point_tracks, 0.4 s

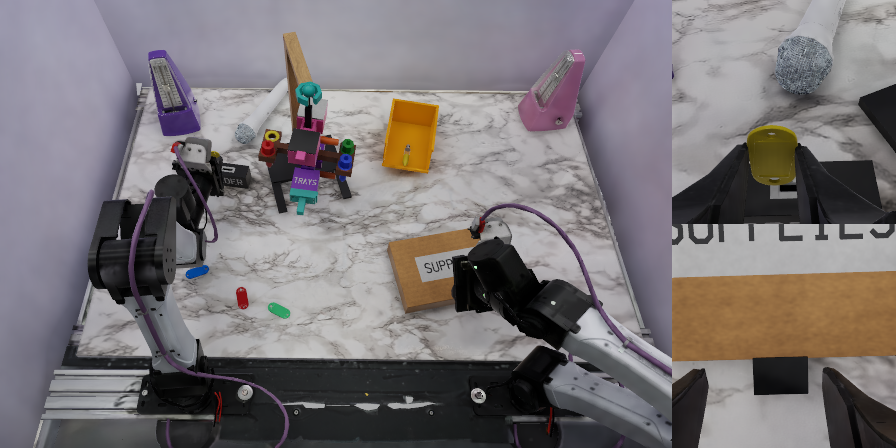R 251 120 916, -14 -19 97, 98 -14 11, 50. L -259 -138 1031, 15 -85 51, 99 14 -5, 20. Camera 936, 1 -50 -87
0: (499.1, 311.3, 0.799)
1: (451.6, 290.8, 0.912)
2: (487.0, 284.9, 0.920)
10: (197.0, 205.7, 0.969)
11: (222.8, 160.2, 1.030)
12: (204.5, 157.6, 1.032)

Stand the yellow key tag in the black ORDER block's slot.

0: (499.6, 311.2, 0.799)
1: (451.8, 290.5, 0.911)
2: (487.4, 284.6, 0.919)
10: (199.4, 206.1, 0.974)
11: (222.4, 160.5, 1.035)
12: (209.4, 158.6, 1.036)
